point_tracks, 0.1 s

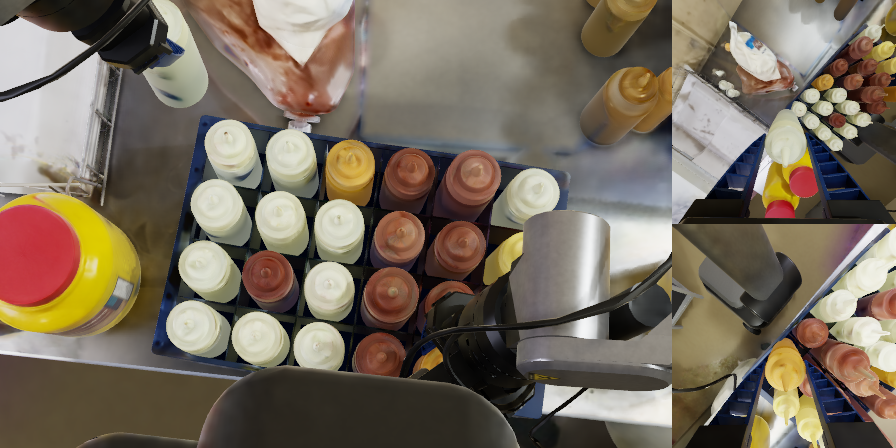R 117 152 953, -21 34 92, -57 -80 17, 55. L -162 -175 819, 22 5 98, 57 80 -17, 55. Camera 1169, 0 -19 -98
0: (492.0, 345.3, 0.844)
1: (471.2, 401.5, 0.947)
2: (427.9, 341.1, 0.960)
10: (88.5, -13.6, 0.702)
11: (176.3, 59.1, 0.813)
12: (130.7, -5.5, 0.825)

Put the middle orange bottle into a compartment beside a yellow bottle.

0: (503.4, 337.7, 0.784)
1: (475.5, 390.6, 0.889)
2: (437.9, 338.7, 0.899)
10: (88.4, -13.5, 0.702)
11: (171.9, 53.1, 0.814)
12: (134.7, 0.5, 0.824)
